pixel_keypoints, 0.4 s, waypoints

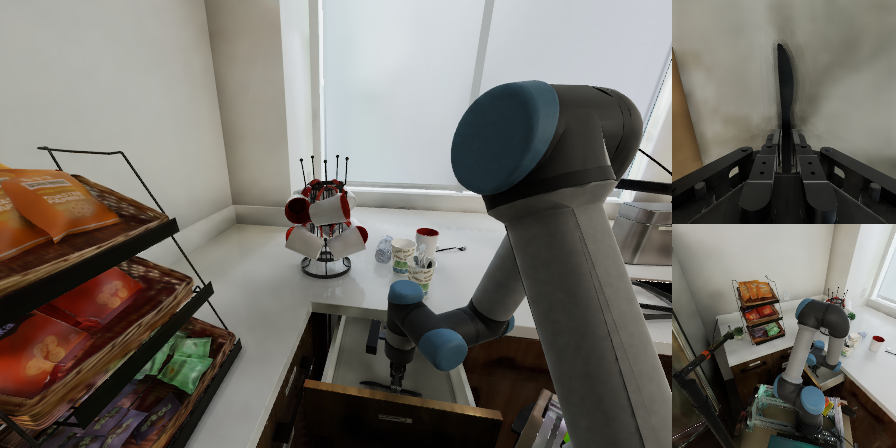R 158 424 706, 0 94 34, 27 -33 90, 10. Camera 504, 0 -94 -34

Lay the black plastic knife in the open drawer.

R563687498559745504560736491
